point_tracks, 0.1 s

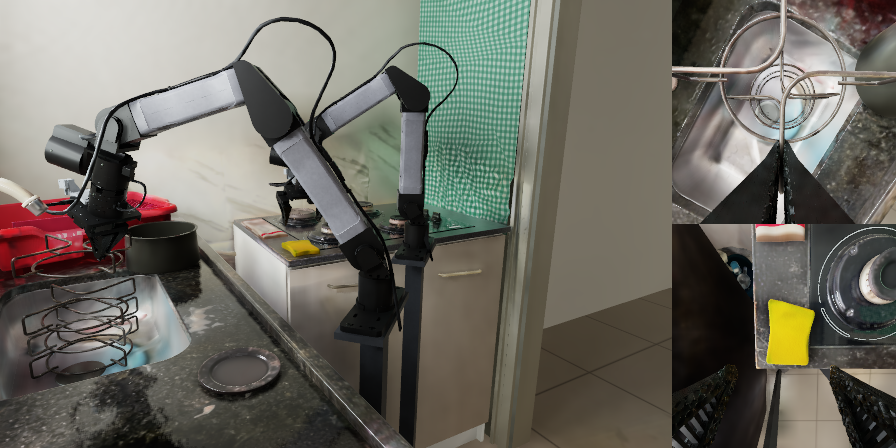R -93 -14 1219, -16 85 51, 89 -9 44, 93. L -431 52 823, -33 85 40, 51 -19 84, 5. Camera 348, 0 -97 -23
0: (307.6, 179.1, 1.159)
1: (281.9, 220.6, 1.195)
2: (320.8, 217.1, 1.244)
10: (108.7, 194.9, 0.774)
11: (106.7, 250.9, 0.833)
12: (93.6, 254.3, 0.812)

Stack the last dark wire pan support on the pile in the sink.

0: (307.8, 179.9, 1.164)
1: (283.3, 220.9, 1.207)
2: (322.5, 216.7, 1.252)
10: (107.7, 204.1, 0.776)
11: (105.8, 260.7, 0.831)
12: (95.5, 263.7, 0.815)
